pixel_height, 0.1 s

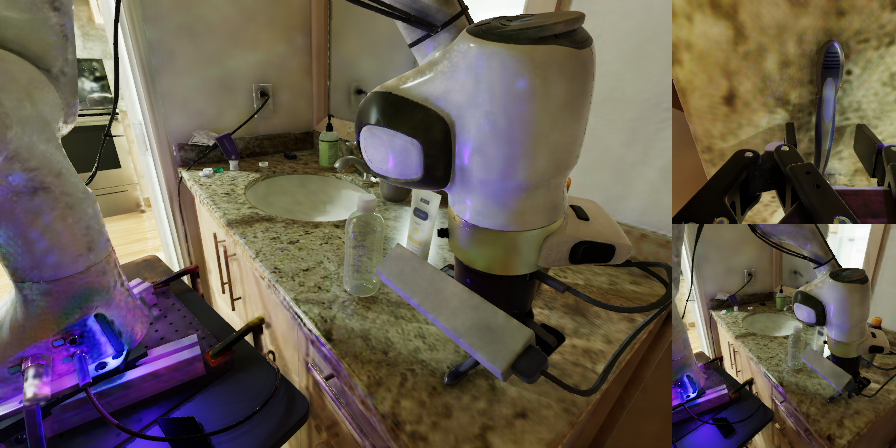R 186 309 280, 20 97 14, -51 -2 86, 47. Camera 327, 1 45 90, 100 -2 0

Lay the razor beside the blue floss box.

R484351018499500499460
